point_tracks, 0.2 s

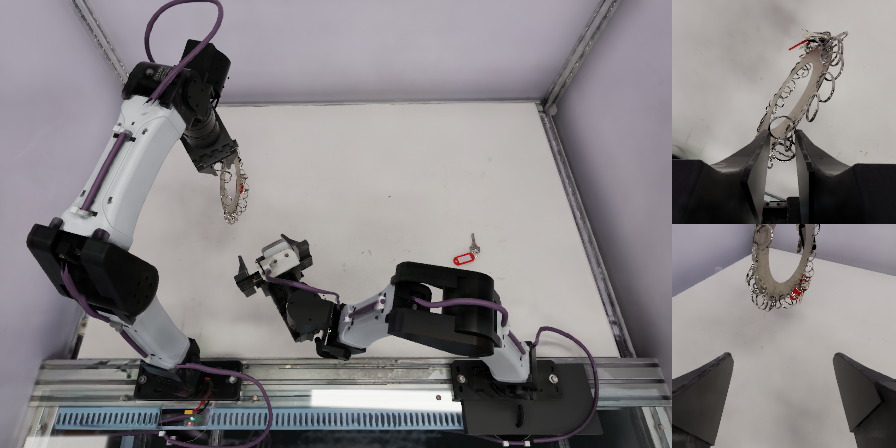R -142 49 788, -50 -79 35, 86 -45 22, 87. L -221 -112 758, -17 11 98, 86 -47 20, 22. Camera 848, -1 -49 -87
0: (291.6, 301.8, 0.746)
1: (237.8, 262.1, 0.776)
2: (287.6, 236.5, 0.800)
10: (209.8, 145.3, 0.640)
11: (228.4, 159.5, 0.762)
12: (208.0, 169.1, 0.754)

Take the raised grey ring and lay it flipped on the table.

0: (291.7, 301.6, 0.746)
1: (237.7, 262.1, 0.776)
2: (287.6, 236.3, 0.800)
10: (209.8, 145.3, 0.640)
11: (223.2, 162.0, 0.760)
12: (213.4, 166.6, 0.756)
